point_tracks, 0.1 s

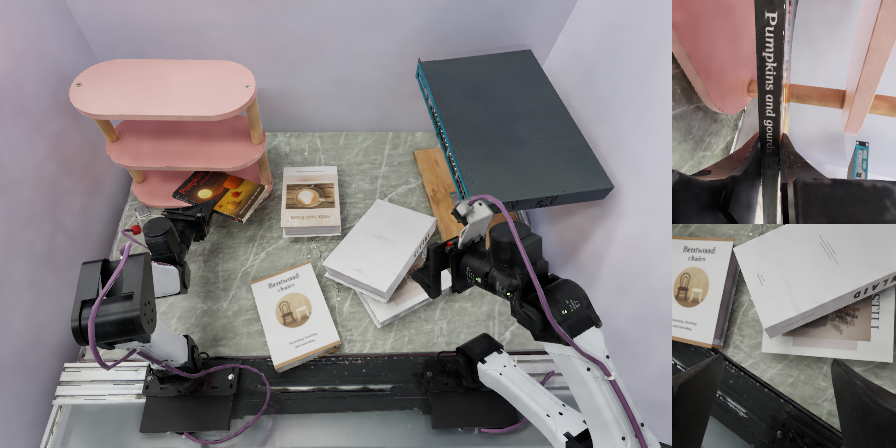R 184 79 768, -53 -26 81, 84 -30 46, 81. L -316 -45 1002, 3 -70 71, 10 -71 -70, 12. Camera 966, 2 -52 -85
0: (486.0, 290.2, 0.671)
1: (413.5, 275.1, 0.745)
2: (452.1, 256.5, 0.791)
10: (194.6, 241.3, 0.917)
11: (207.5, 200.9, 0.991)
12: (209.1, 210.5, 1.013)

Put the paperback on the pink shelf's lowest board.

0: (486.0, 290.2, 0.671)
1: (413.6, 275.0, 0.745)
2: (452.0, 256.6, 0.791)
10: (191.5, 238.6, 0.925)
11: (200.1, 201.1, 1.005)
12: (201.2, 207.1, 1.018)
